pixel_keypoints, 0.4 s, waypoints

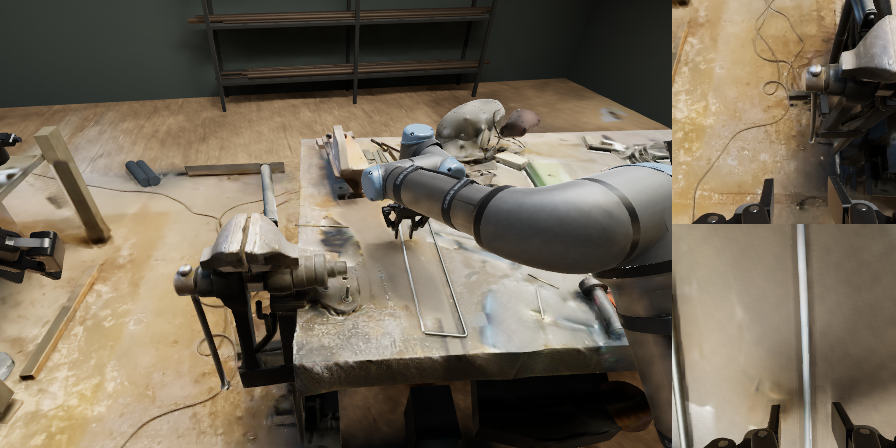R 195 29 1069, 0 78 62, -100 -1 2, 39. L -366 57 450, -9 38 92, 99 -7 13, 40. Camera 712, 0 -78 -62

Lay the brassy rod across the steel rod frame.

R572462497585523476551504517 L128519500230567501172573500
